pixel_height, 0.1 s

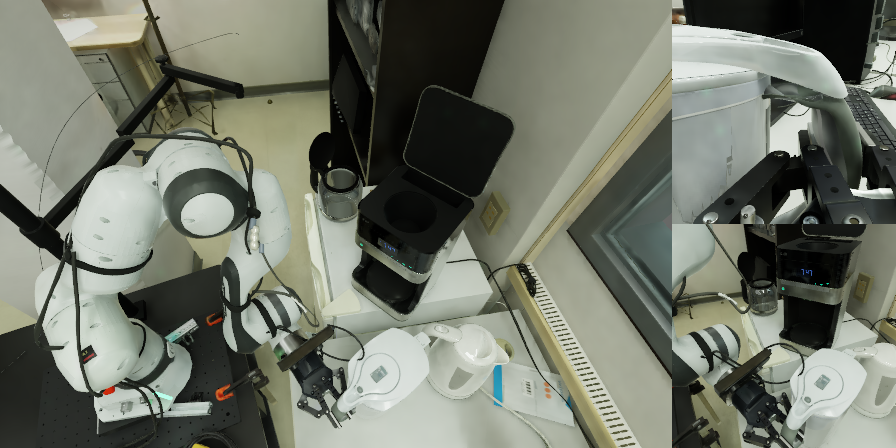R 14 878 125, 61 7 -79, -79 -2 -61, 26. Camera 943, 0 80 61, 100 0 0

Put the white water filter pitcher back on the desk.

R342420051499502497474
